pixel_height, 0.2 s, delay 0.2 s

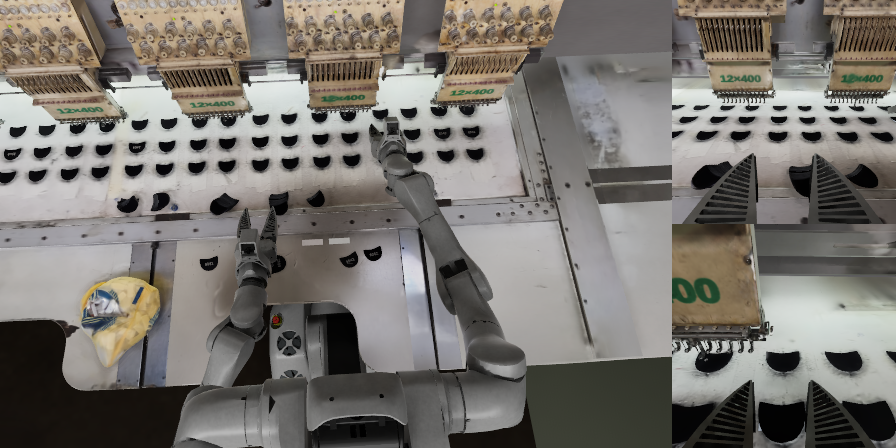R 150 1183 778, -4 57 82, 100 -1 5, 57. L -207 1082 441, -5 41 91, 100 0 6, 61. Camera 1214, 0 94 35, 100 0 0

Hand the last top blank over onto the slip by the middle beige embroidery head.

R384132050499500501508 L260213131500500500502
